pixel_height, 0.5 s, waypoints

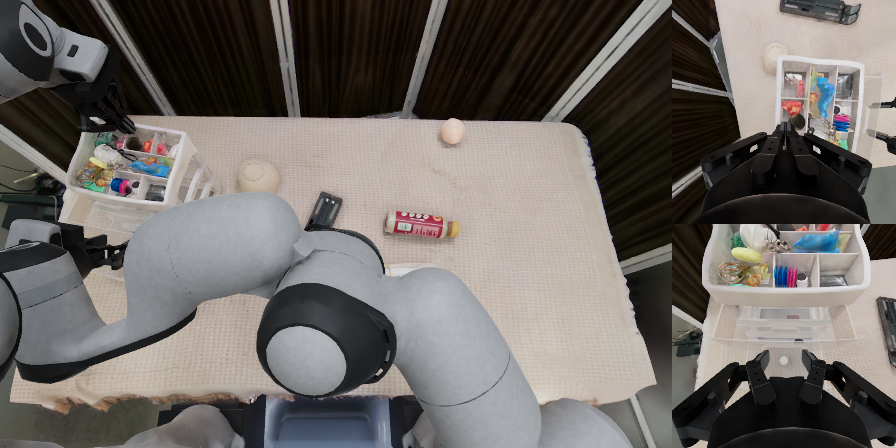R -445 690 230, 11 81 58, 98 -1 -18, 54. L -414 588 439, 14 99 2, -17 4 -99, 1. Camera 843, 0 93 37, 100 0 0

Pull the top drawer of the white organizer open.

R113245154501501500496 L133137226496502499499
